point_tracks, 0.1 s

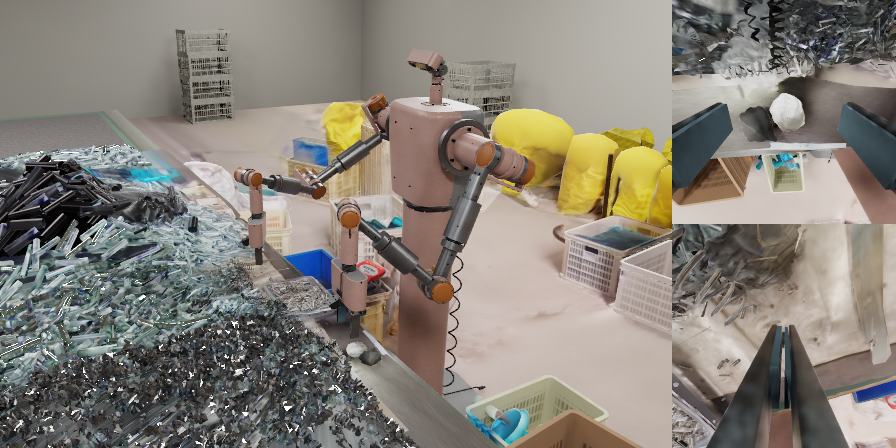R -265 127 2057, 0 94 33, 0 -33 94, 2. L 30 260 1532, -1 94 34, -38 -32 87, 78. Camera 844, 0 -94 -34
0: (257.5, 228.0, 2.017)
1: (258.7, 262.0, 2.047)
2: (259.5, 259.6, 2.067)
10: (348.7, 282.7, 1.491)
11: (340.5, 316.4, 1.575)
12: (355.6, 334.2, 1.490)

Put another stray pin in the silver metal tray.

0: (264.0, 228.1, 1.967)
1: (265.1, 263.1, 1.994)
2: (265.5, 261.0, 2.013)
10: (348.7, 282.7, 1.492)
11: (340.4, 316.4, 1.575)
12: (355.6, 334.2, 1.490)
